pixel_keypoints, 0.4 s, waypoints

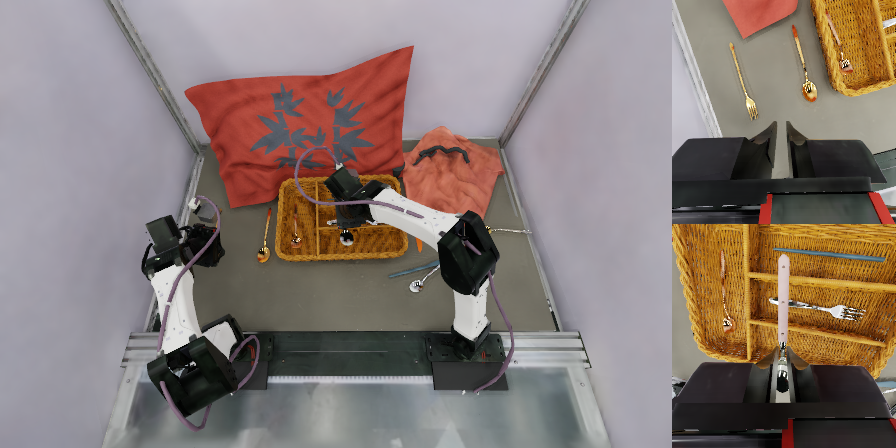R 25 -2 983, -17 4 98, 98 -8 17, 11. L -323 72 927, 22 -24 95, 96 20 -17, 15. Camera 963, -4 -50 -86

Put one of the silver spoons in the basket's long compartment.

R477484541471489538478488535 L357561500390541499377536501
